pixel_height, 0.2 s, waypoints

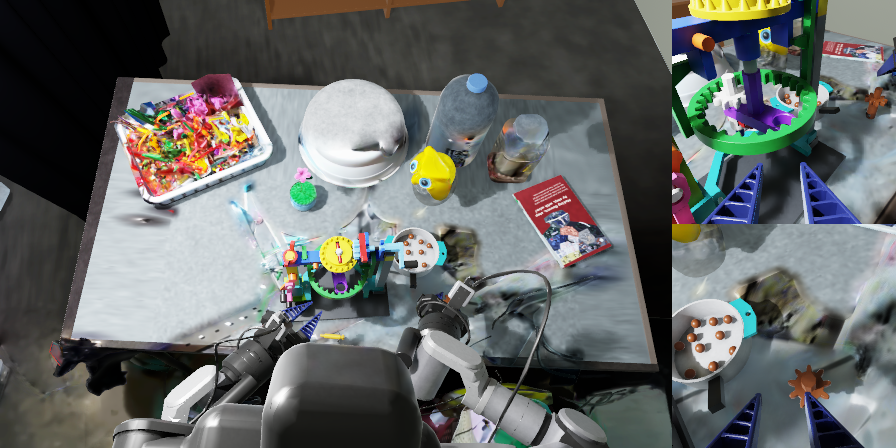R 286 1193 337, 33 65 68, 84 12 -52, 32. L -26 1143 296, 68 23 70, 72 0 -70, 29. Camera 1326, 2 91 40, 100 -2 0

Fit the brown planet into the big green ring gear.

R449305107502501488499 L314310184500500500501
